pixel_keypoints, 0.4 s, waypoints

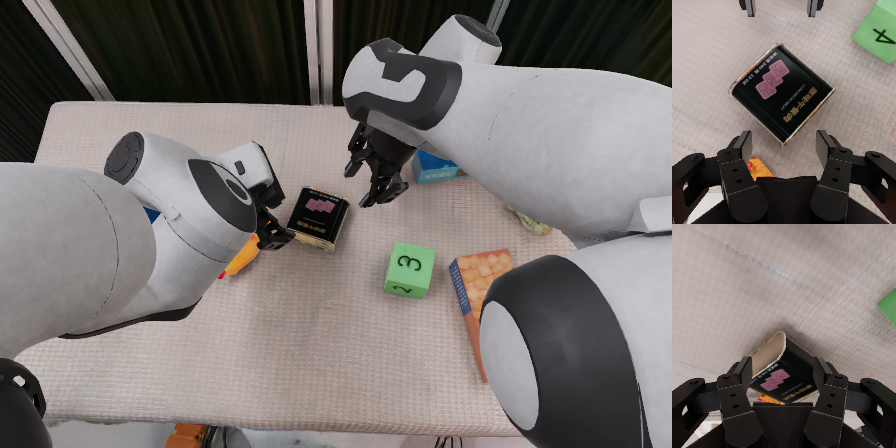R 40 -66 855, -41 53 74, 41 84 -37, 55. L -94 -9 833, 42 19 89, 40 84 -37, 57. Camera 847, 0 -39 -92

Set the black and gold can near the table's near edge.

R553396541512436535529484539 L407484545455531541439480537
